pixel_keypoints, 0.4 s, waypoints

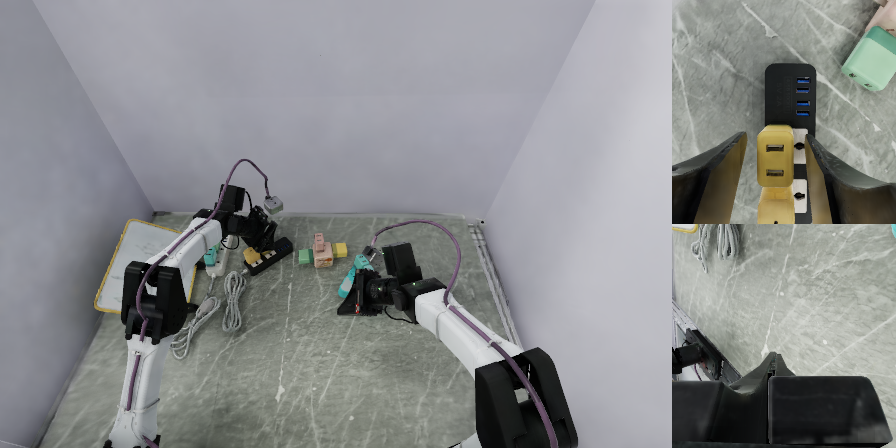R 14 200 785, -74 17 65, 67 28 69, 0. L -209 51 1020, 53 13 84, 65 57 -50, 49. Camera 864, 1 -67 -74

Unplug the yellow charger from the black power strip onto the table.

R548626501503626501509628501 L402523506437539508426522504
